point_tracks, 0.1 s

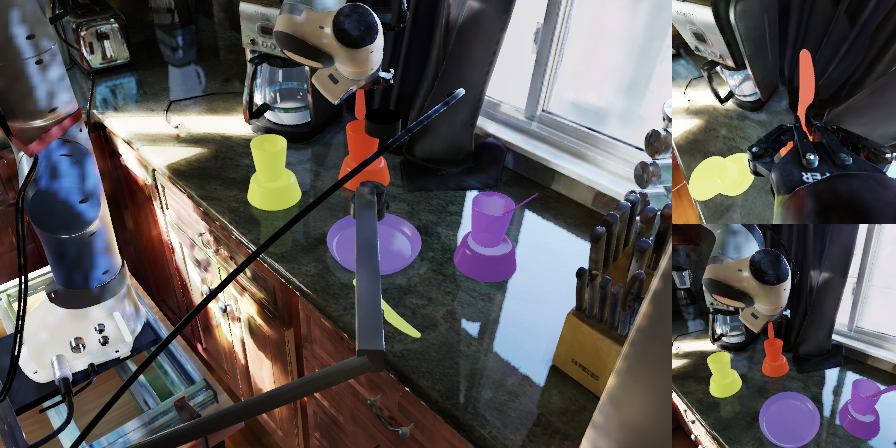R 51 -288 1233, 6 3 100, 100 4 -6, 16. Camera 746, 0 -80 -60
0: (359.1, 69.7, 1.113)
1: (351.9, 86.1, 1.234)
2: (369.1, 86.5, 1.232)

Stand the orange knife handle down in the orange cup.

0: (362.4, 71.5, 1.120)
1: (360.2, 87.2, 1.241)
2: (369.9, 87.6, 1.239)
